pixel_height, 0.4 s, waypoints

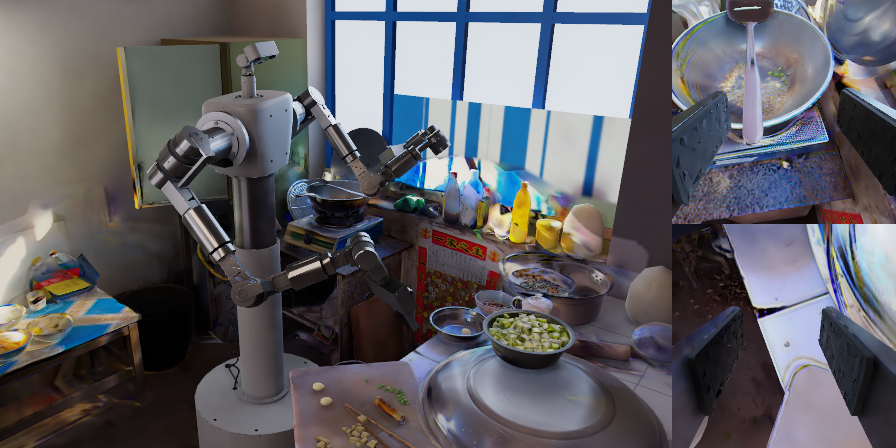R 214 866 1529, 47 87 17, 46 -8 -89, 42. L 190 625 2390, -52 62 59, 75 0 66, 62. Camera 986, 0 34 94, 100 0 0

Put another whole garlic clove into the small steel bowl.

R366341115484476525499 L381169358500499500499
